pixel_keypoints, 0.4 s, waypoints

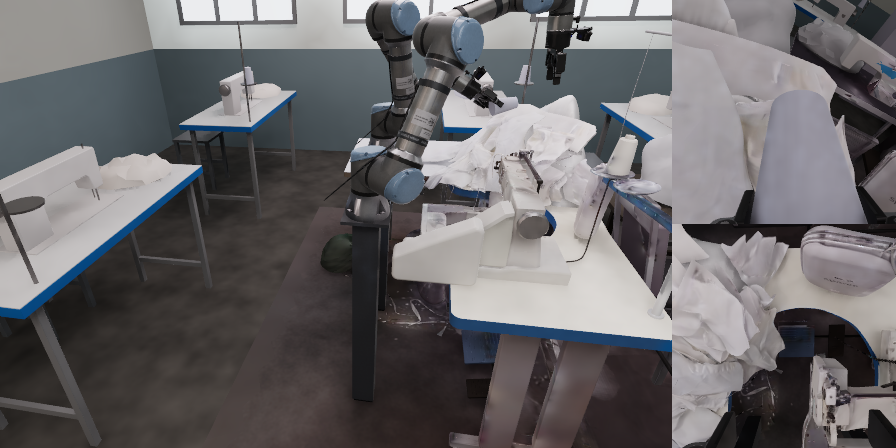R 760 -497 1501, 11 88 46, -18 48 -86, 87. L 704 -506 1853, 84 55 -1, -2 0 -100, 68. Camera 812, -2 -88 -48

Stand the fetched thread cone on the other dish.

R720235500711285503719294497 L654312434683322418683330396
